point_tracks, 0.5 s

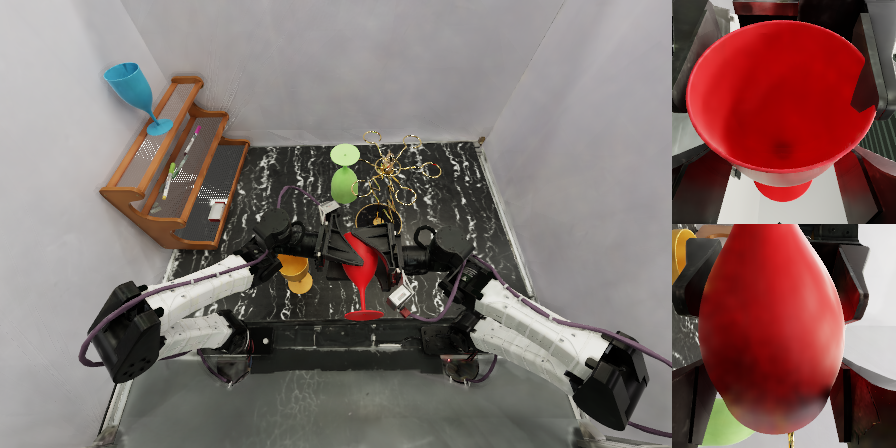R 45 46 628, -100 2 3, -3 -51 -86, 82. L 44 89 602, 99 12 -8, 0 -54 -84, 75. Camera 851, -3 -51 -86
0: (411.4, 243.9, 0.625)
1: (356.0, 254.8, 0.672)
2: (357.3, 233.8, 0.584)
10: (301.2, 259.0, 0.612)
11: (358.2, 256.4, 0.562)
12: (355.7, 275.0, 0.642)

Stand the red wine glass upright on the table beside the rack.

0: (411.5, 243.1, 0.623)
1: (355.8, 254.6, 0.672)
2: (357.5, 232.6, 0.579)
10: (302.7, 257.2, 0.611)
11: (359.6, 255.5, 0.569)
12: (357.6, 270.4, 0.635)
